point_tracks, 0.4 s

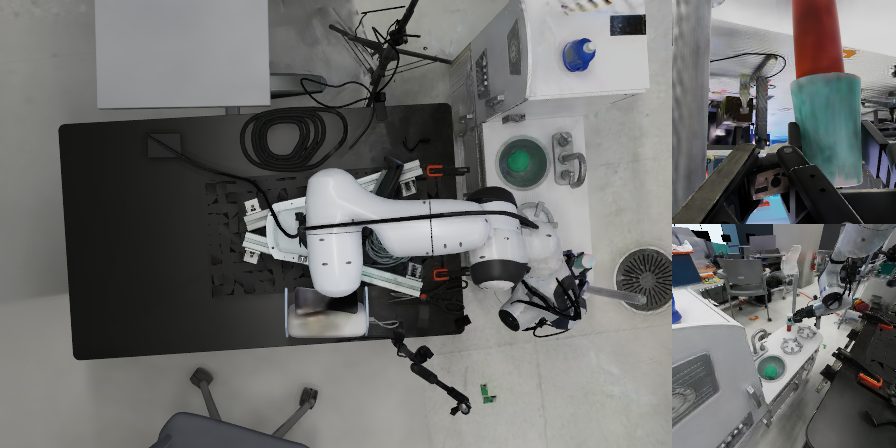R 693 107 1951, 74 -41 54, -48 -88 -2, 43. Camera 2029, 5 0 -100
0: (559.0, 281.7, 1.887)
1: (588.6, 272.2, 1.951)
2: (577.9, 252.3, 1.951)

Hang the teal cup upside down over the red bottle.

0: (557.2, 281.8, 1.909)
1: (583.2, 265.9, 1.973)
2: (579.3, 258.7, 1.973)
